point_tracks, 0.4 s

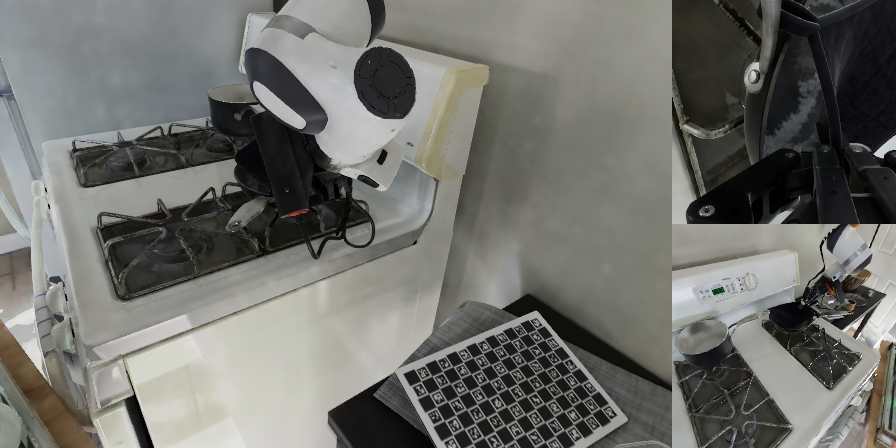R -45 -87 732, -28 14 95, -29 -96 5, 4. Camera 447, 3 -85 -53
0: (327.7, 152.6, 0.618)
1: (311.5, 180.0, 0.731)
2: (307.5, 166.7, 0.733)

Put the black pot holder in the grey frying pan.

0: (331.7, 153.1, 0.620)
1: (316.2, 184.8, 0.733)
2: (309.7, 163.6, 0.735)
